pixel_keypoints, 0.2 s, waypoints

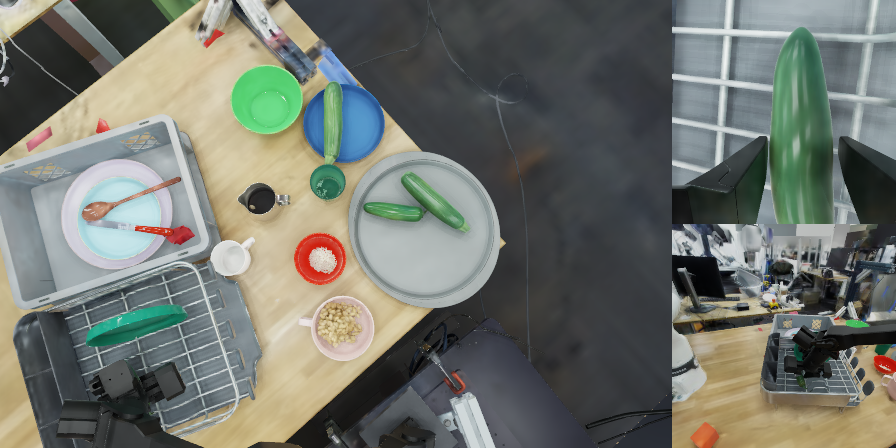R -403 329 946, -35 0 94, 86 -39 33, 36. Camera 1054, 0 -12 -99

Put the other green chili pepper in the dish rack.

R294782470282760472313736475
